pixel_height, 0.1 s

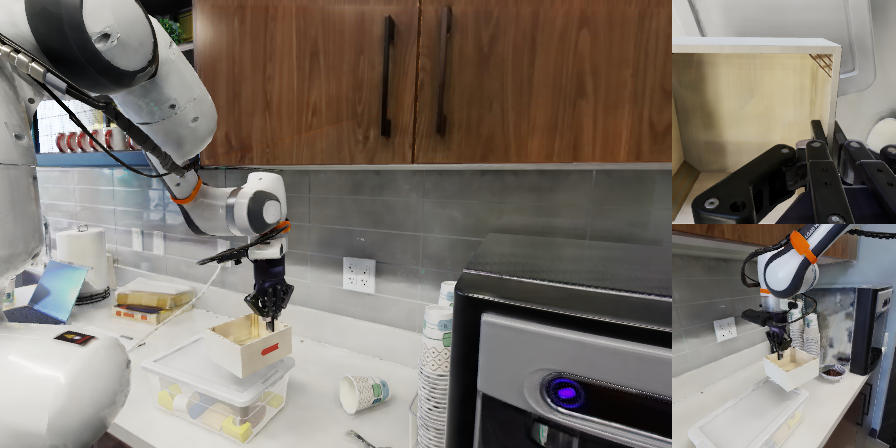R -143 325 760, 3 100 -1, 65 -1 76, 6. Camera 562, 0 12 99, 100 -2 0

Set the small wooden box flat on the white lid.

R253320220500482503494
